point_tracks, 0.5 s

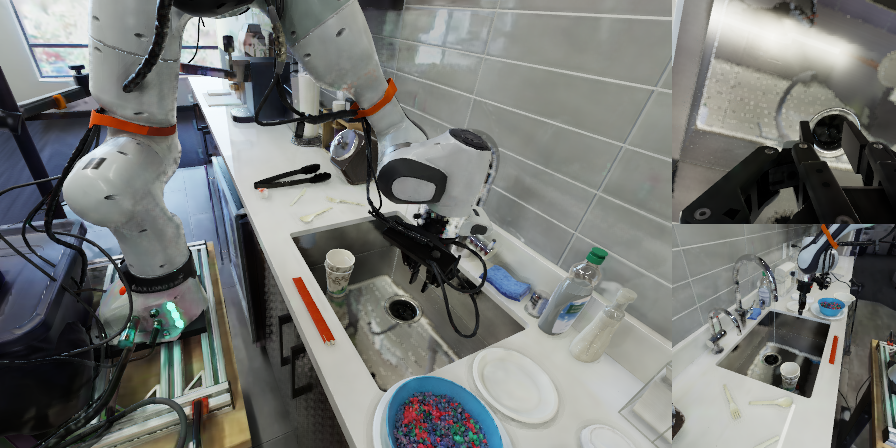R 186 131 735, -7 77 63, -68 -49 54, 29. Camera 774, 5 -83 -55
0: (433.4, 243.0, 0.660)
1: (428.9, 289.5, 0.722)
2: (411.0, 276.5, 0.748)

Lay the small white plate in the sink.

0: (467.7, 260.3, 0.613)
1: (462.8, 310.4, 0.670)
2: (440.9, 298.1, 0.694)
